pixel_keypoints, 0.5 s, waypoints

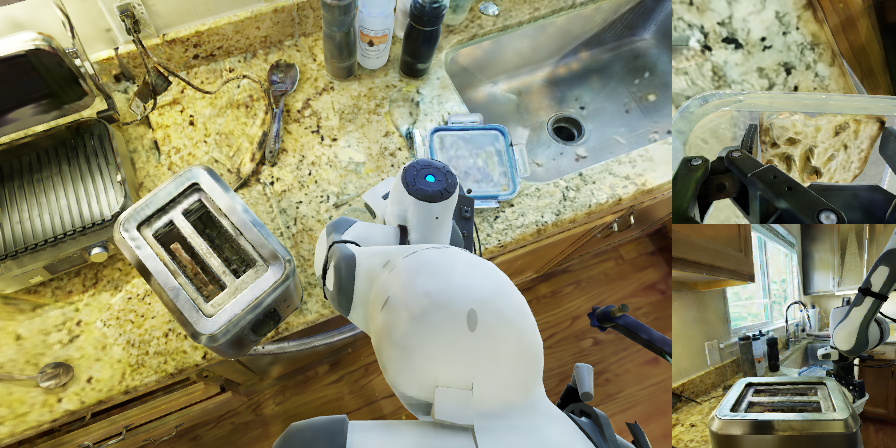R 114 77 907, 0 38 92, -15 91 -38, 88. Camera 883, 0 -38 -92

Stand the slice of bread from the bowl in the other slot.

R569529507564526504558600508
